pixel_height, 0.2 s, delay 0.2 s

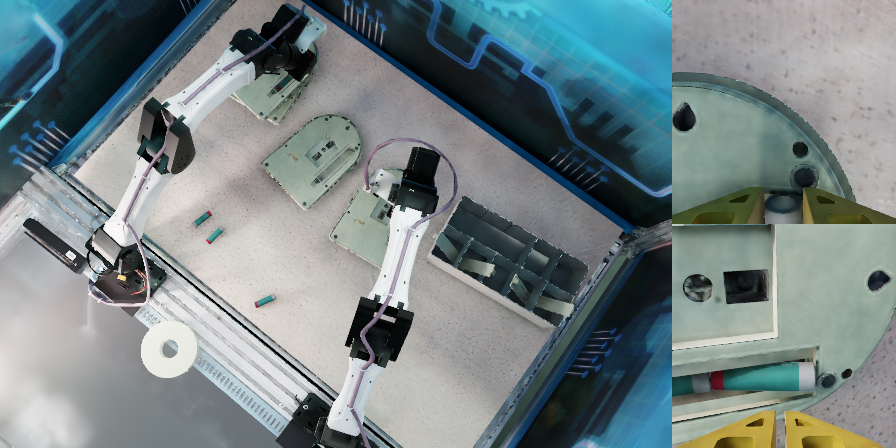R 168 1206 316, 13 97 21, 49 -25 84, 0. L -72 1195 663, 35 85 40, 75 0 -66, 13. Camera 1281, 0 98 22, 100 0 0

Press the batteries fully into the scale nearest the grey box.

R413201065503501499500 L303061084497500502487
